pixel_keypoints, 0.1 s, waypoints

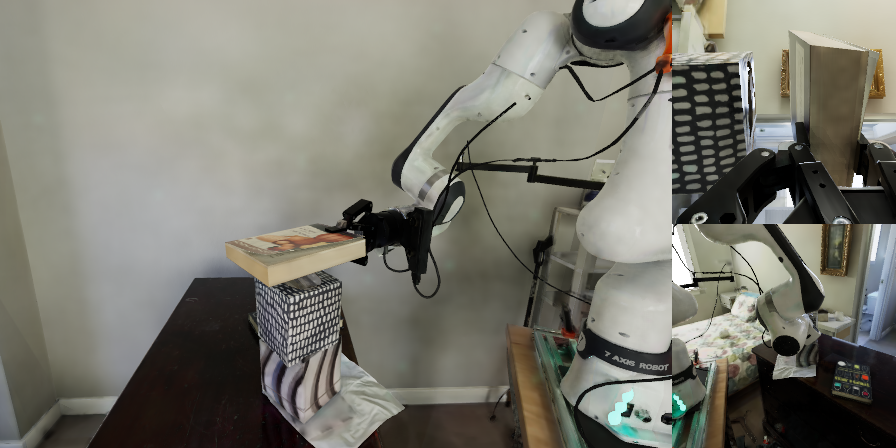R -6 29 640, -76 13 -64, 6 -96 -26, 32. Camera 522, 5 -96 -27

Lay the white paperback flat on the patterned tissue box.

R538521521496543516496528529
